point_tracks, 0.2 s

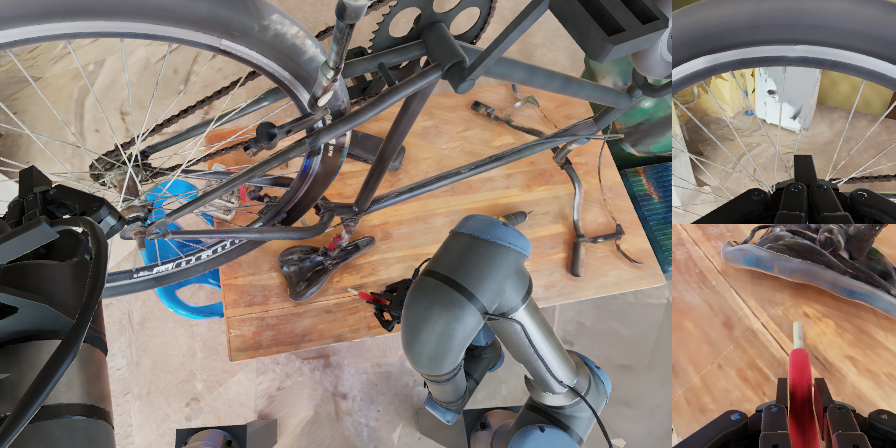R 97 195 1128, -67 -6 74, 43 -85 32, 19. L -246 -32 358, -41 -69 59, 89 -45 8, 0. Camera 1168, 0 -35 -94
0: (410.7, 308.9, 1.039)
1: (370.6, 306.4, 1.122)
2: (376.7, 292.7, 1.135)
10: (36.5, 301.8, 0.287)
11: (47.6, 179.2, 0.359)
12: (24.4, 190.1, 0.357)

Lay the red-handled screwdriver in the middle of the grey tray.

0: (396.9, 308.2, 1.001)
1: (358.9, 299.3, 1.088)
2: (362.9, 292.5, 1.095)
10: (36.3, 301.7, 0.287)
11: (47.6, 179.2, 0.359)
12: (24.3, 190.2, 0.358)
